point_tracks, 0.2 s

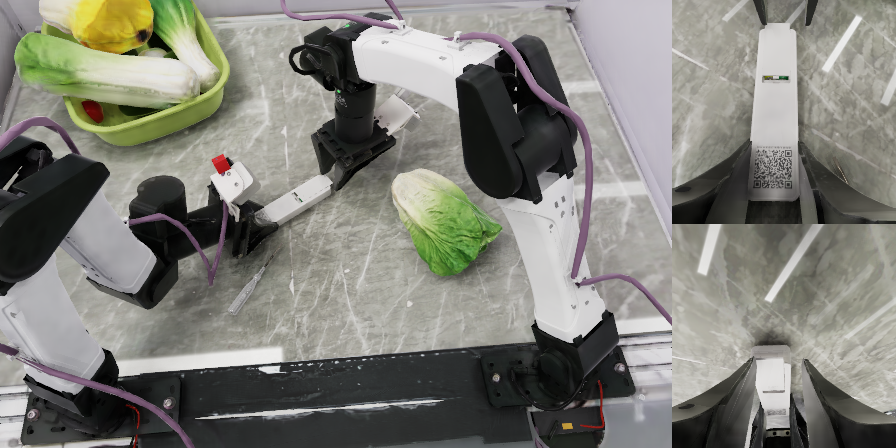R 2 -83 823, 2 52 86, 58 69 -43, 39. L -111 -12 799, 77 -35 54, 59 70 -40, 35. Camera 715, 0 -49 -87
0: (335.3, 123.4, 0.720)
1: (326.7, 162.3, 0.835)
2: (347.5, 185.5, 0.810)
10: (197.3, 244.1, 0.735)
11: (275.7, 228.5, 0.788)
12: (257.1, 204.7, 0.810)

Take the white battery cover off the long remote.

0: (333.8, 122.4, 0.723)
1: (325.0, 160.1, 0.839)
2: (345.5, 183.4, 0.815)
10: (197.3, 244.1, 0.734)
11: (273.2, 225.4, 0.791)
12: (259.5, 207.8, 0.807)
